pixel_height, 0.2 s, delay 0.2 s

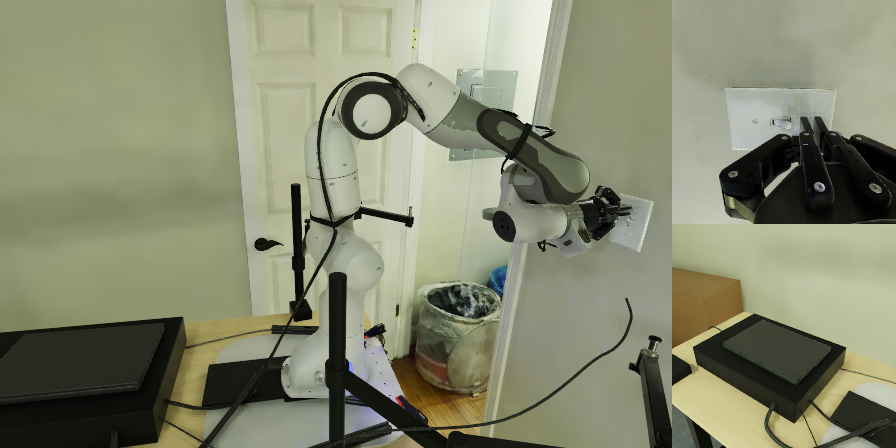R 683 299 898, 95 0 30, -1 -100 2, 6. Camera 643, 0 35 94, 100 0 0

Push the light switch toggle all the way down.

R626214333501501501501
